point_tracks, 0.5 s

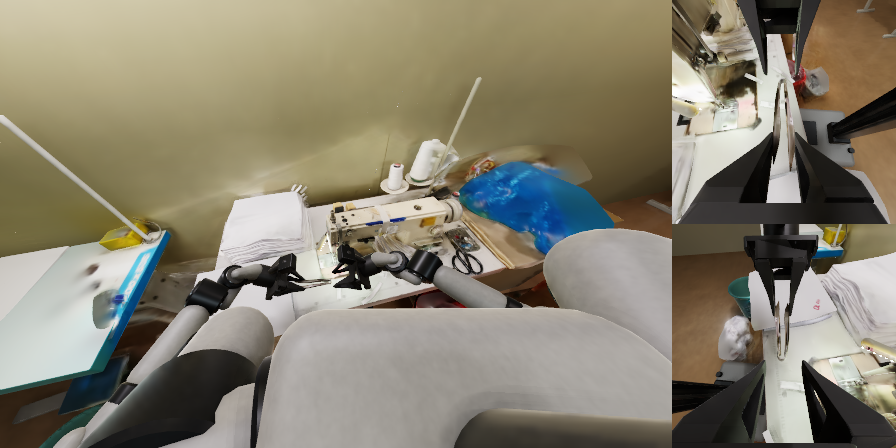R 2 164 565, -82 44 37, -8 -72 69, 43. L -105 182 567, 79 37 49, 8 74 -67, 25. Base. Camera 669, -2 -68 -74
0: (372.2, 264.3, 0.521)
1: (337.5, 288.7, 0.543)
2: (335.8, 269.3, 0.586)
10: (262.2, 275.3, 0.508)
11: (301.0, 291.9, 0.551)
12: (301.7, 277.6, 0.582)
base: (0.000, 0.000, 0.000)

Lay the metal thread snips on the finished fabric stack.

0: (393.4, 265.6, 0.525)
1: (356.7, 285.8, 0.559)
2: (356.8, 266.9, 0.603)
10: (248.7, 274.2, 0.505)
11: (289.5, 283.9, 0.564)
12: (289.5, 277.7, 0.577)
